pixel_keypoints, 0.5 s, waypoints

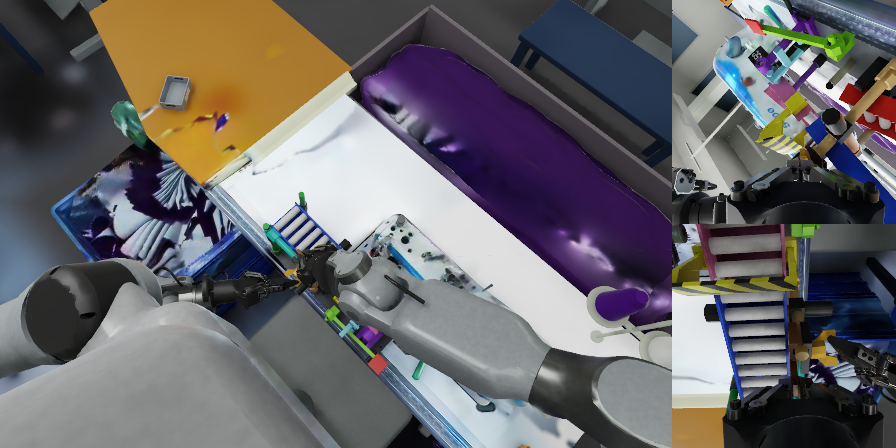R -74 65 931, -40 -12 91, -71 66 -23, 8. L -87 125 943, 99 -12 11, -15 -44 89, 0. Camera 1086, 0 -34 -94

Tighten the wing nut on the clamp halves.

R487564500469541499462550501 L403599503459584503460592503
